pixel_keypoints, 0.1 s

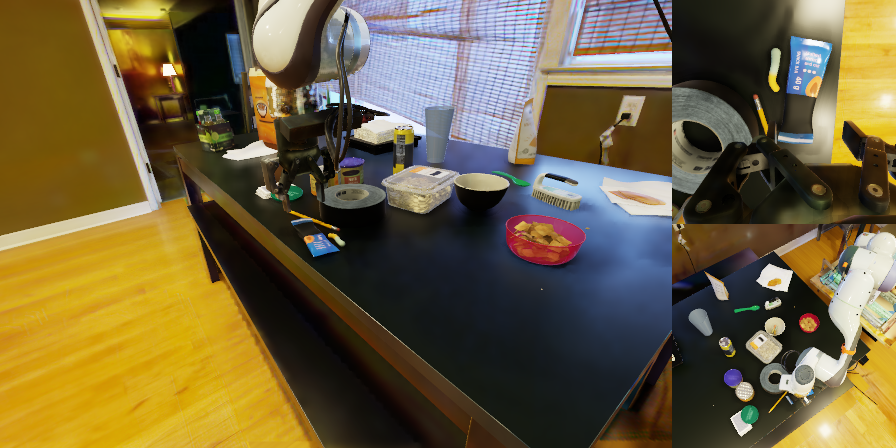R -62 -41 639, 6 89 45, -84 29 -46, 71. Camera 324, -6 -89 -45

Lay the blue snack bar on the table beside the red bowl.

R464393514489475506451489521
